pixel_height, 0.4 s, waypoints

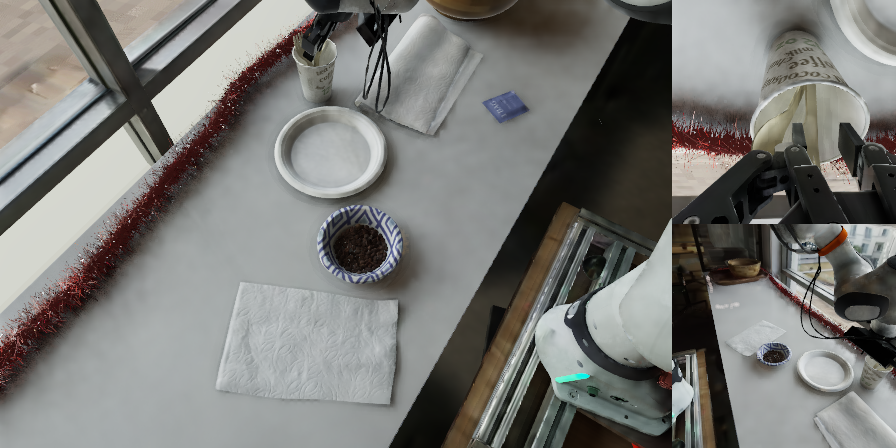R -48 623 696, -34 93 13, -47 -5 -88, 30. Camera 750, -1 89 45, 100 1 0

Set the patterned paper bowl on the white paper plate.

R334061153471499508499
